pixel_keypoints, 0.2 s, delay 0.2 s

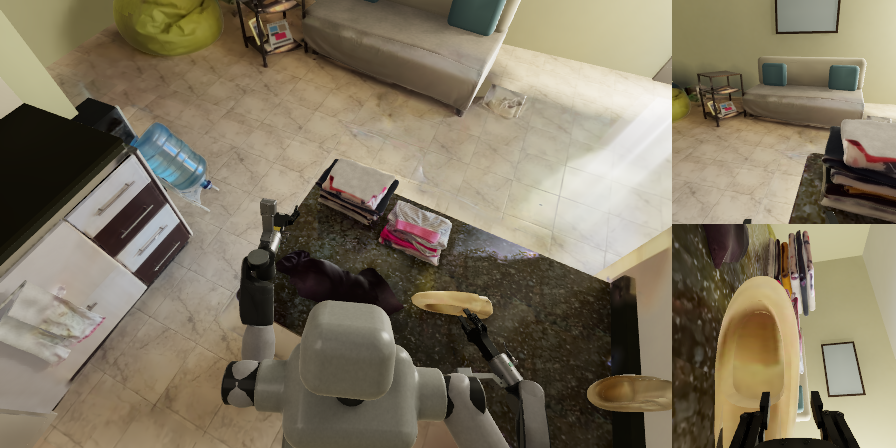R 402 288 1065, -39 -72 57, 12 -65 -75, 38. L -175 -55 1175, 15 -66 74, 99 14 -8, 70. Camera 1135, 2 -54 -84

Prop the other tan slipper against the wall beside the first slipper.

R651687504622641507631627500
